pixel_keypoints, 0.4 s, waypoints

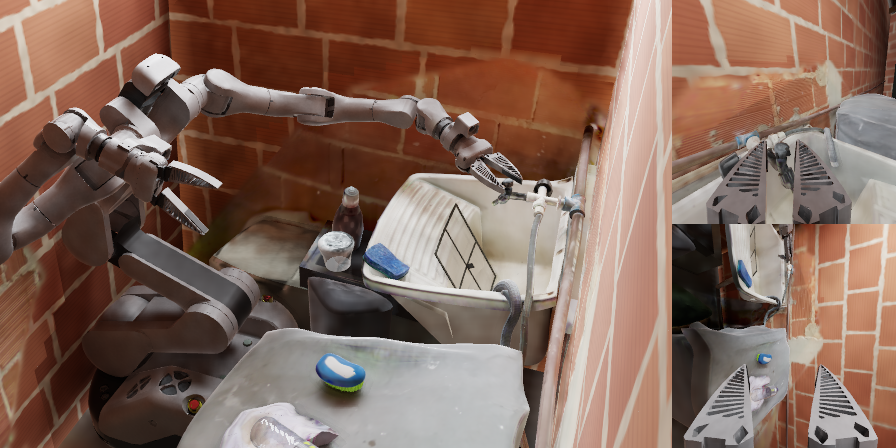R -256 -32 1457, 87 48 -8, 32 -69 -65, 119. L 434 -102 1811, 53 60 -60, -85 41 -33, 50. Camera 1088, 0 -83 -56

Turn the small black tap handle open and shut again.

L641401499662447500681432499
